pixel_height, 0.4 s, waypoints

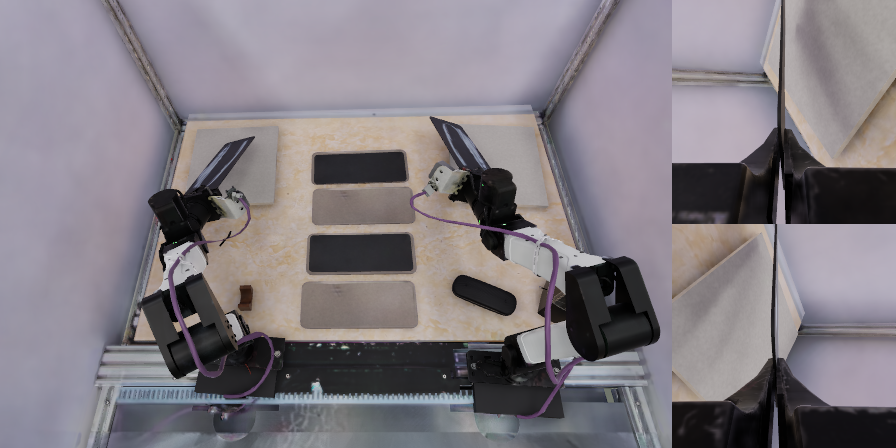R 307 810 590, -10 34 94, 35 -87 35, 2. L -352 824 564, 18 35 92, 32 86 -39, 2. Camera 984, -3 87 49, 100 4 0

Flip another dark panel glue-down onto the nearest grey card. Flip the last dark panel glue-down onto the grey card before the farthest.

R462163222465486578498 L227207214461510427498
